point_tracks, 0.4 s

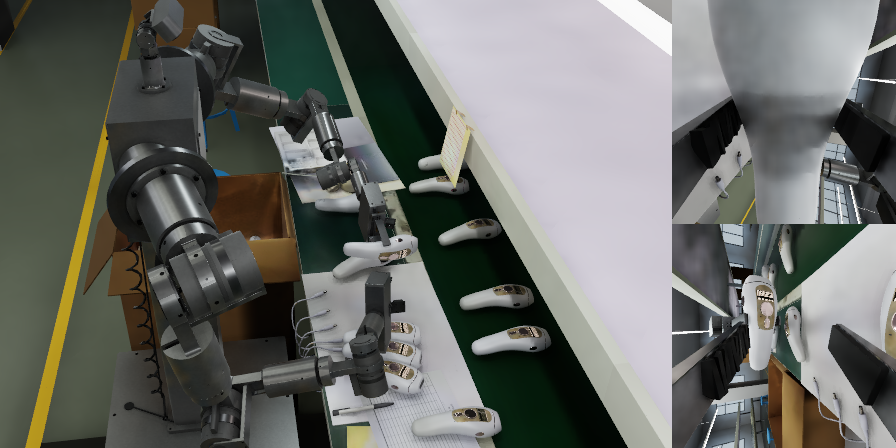R 125 166 1840, 23 -27 93, 3 96 27, 59. L 127 68 1991, 25 77 -59, 4 -62 -79, 64. Camera 1337, 0 -83 -56
0: (378.8, 311.4, 1.728)
1: (387.4, 277.2, 1.830)
2: (387.8, 307.8, 1.851)
10: (372.0, 214.9, 2.062)
11: (386.1, 240.2, 1.958)
12: (383.2, 259.2, 2.024)

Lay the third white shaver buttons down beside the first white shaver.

0: (378.8, 292.1, 1.740)
1: (389.3, 283.1, 1.861)
2: (391.2, 315.0, 1.842)
10: (362.5, 191.4, 2.122)
11: (374.4, 230.3, 2.074)
12: (372.4, 234.0, 2.116)
